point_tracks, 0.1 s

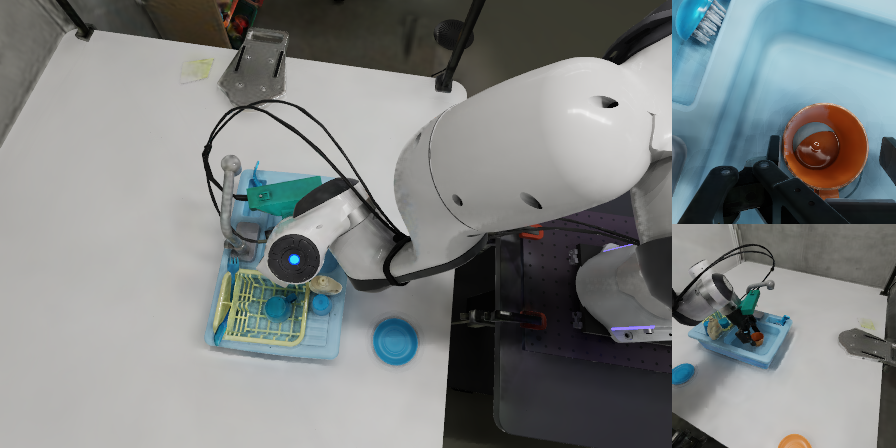R -75 2 792, -6 -13 99, 98 -17 3, 74. Camera 829, 0 -32 -95
0: (300.3, 233.3, 0.674)
1: (281.9, 228.3, 0.791)
2: (323.1, 221.2, 0.794)

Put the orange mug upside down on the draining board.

0: (298.5, 232.8, 0.680)
1: (279.2, 227.9, 0.795)
2: (320.1, 220.5, 0.801)
